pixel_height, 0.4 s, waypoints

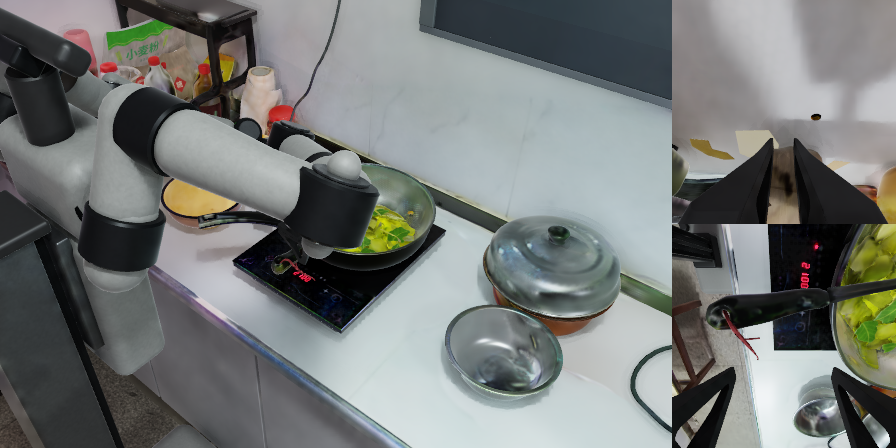R -24 730 820, 0 100 0, 64 0 77, 89. L -97 930 1198, 20 93 32, -89 3 46, 19. Camera 949, 1 64 77, 100 -1 0

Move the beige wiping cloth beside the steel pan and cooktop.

R320244219 L294201024500500500501
